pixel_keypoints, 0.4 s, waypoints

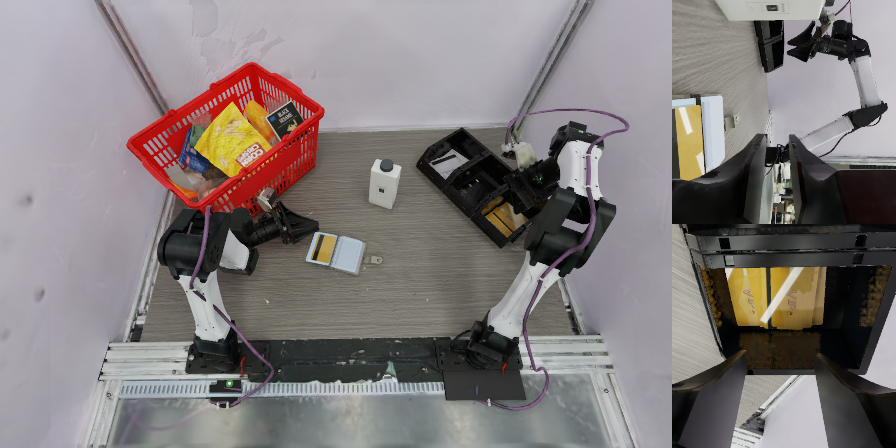R 509 -55 988, -13 30 94, 84 -47 26, 59. L -62 1 979, 89 -37 25, 3 -50 -86, 20. Camera 952, -3 -50 -86

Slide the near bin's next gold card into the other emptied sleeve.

R710455556670488550692467550 L435526501477494496477507504
